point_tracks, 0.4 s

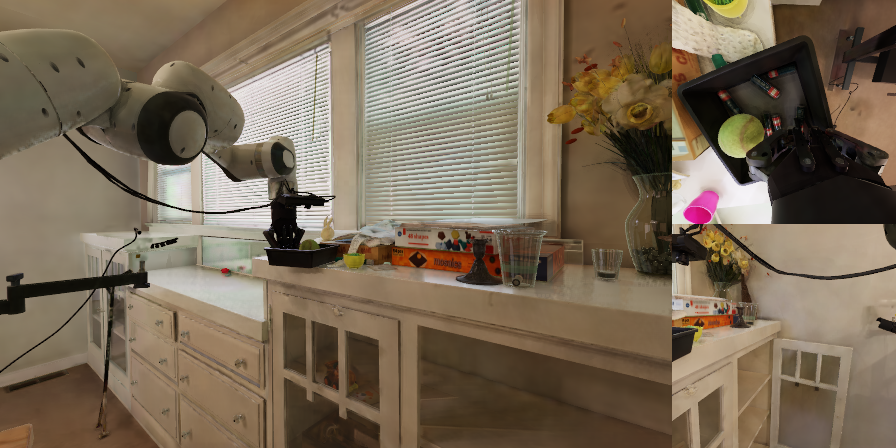R -146 99 950, 5 100 -3, -73 2 -68, 13. Camera 152, -1 -100 -4
0: (283.9, 217.0, 0.953)
1: (290.4, 257.7, 0.961)
2: (280.9, 258.8, 0.939)

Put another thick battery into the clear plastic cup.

0: (282.0, 194.8, 0.941)
1: (288.4, 236.0, 0.952)
2: (282.5, 236.8, 0.939)
